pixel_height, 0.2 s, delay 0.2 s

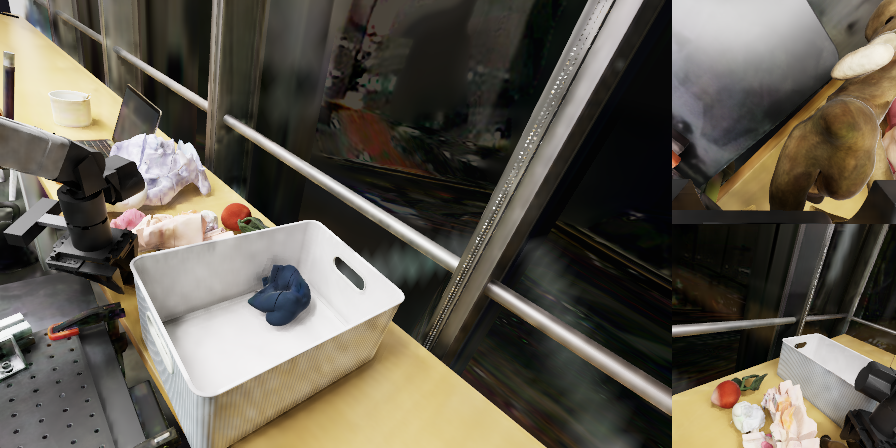R -284 495 520, -2 99 17, -1 -17 99, 47. Camera 560, 11 49 87, 97 -22 0

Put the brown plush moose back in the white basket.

R128282057500500501454
